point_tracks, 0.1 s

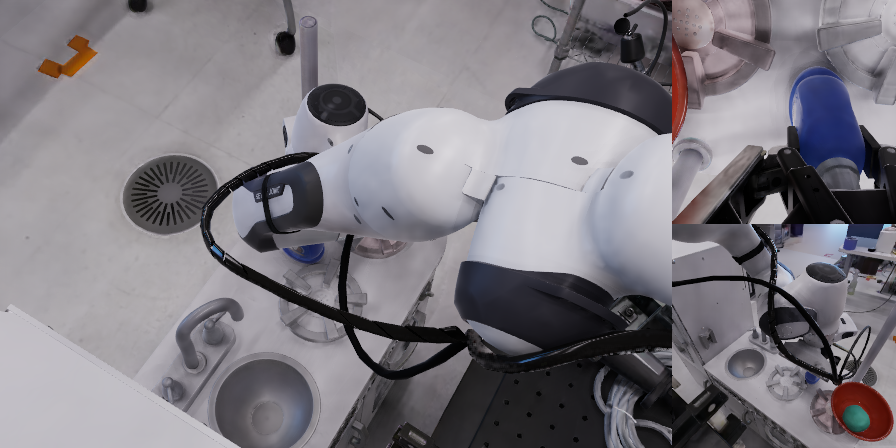R -53 7 1176, -15 42 89, -52 74 -44, 44. Camera 1088, 0 -51 -86
0: (311.5, 193.0, 1.069)
1: (313.0, 213.5, 1.190)
2: (291.1, 243.7, 1.162)

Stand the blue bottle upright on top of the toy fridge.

0: (312.4, 193.0, 1.068)
1: (307.8, 223.0, 1.180)
2: (299.6, 234.4, 1.170)
